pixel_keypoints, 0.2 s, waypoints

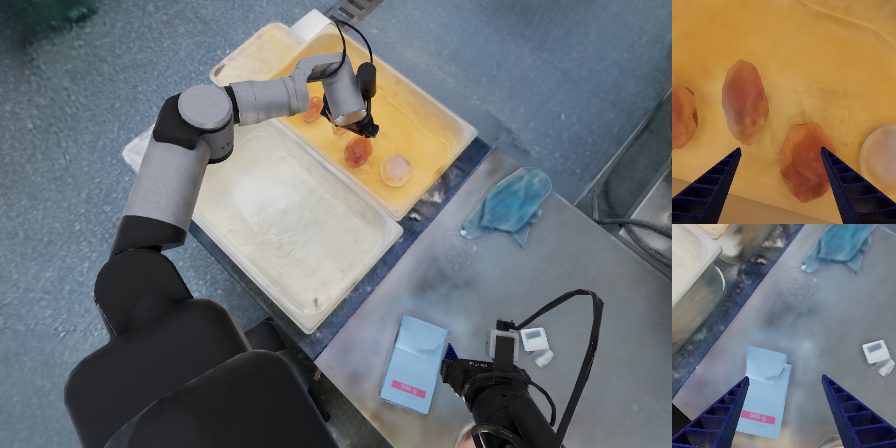R 254 236 675, 6 -28 96, 99 11 -3, 75. L 44 -256 963, 15 -3 99, 90 41 -12, 83. Camera 958, 0 -28 -96

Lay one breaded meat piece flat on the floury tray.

R656757500608682500661691500 L503327504529351502491329502
